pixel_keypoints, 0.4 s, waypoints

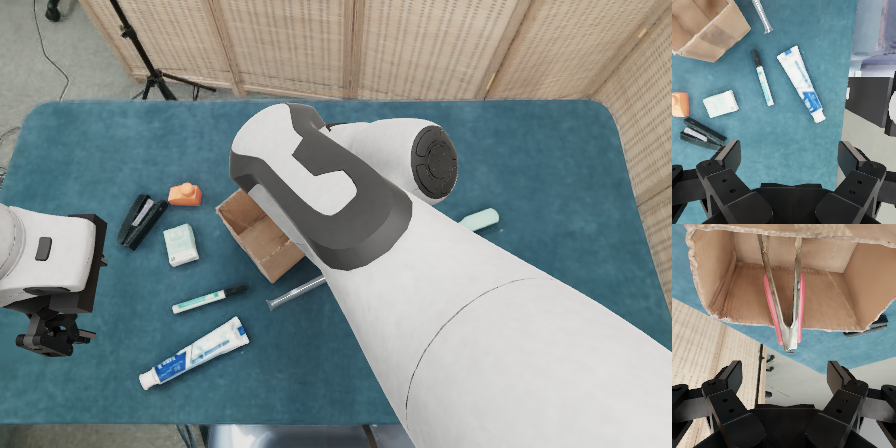R -70 -103 685, -50 -14 85, -67 69 -28, 76. L -305 93 542, 1 37 93, 4 93 -37, 85. Camera 854, 0 -37 -93

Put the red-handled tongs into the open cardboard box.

R494406496477374497433435495
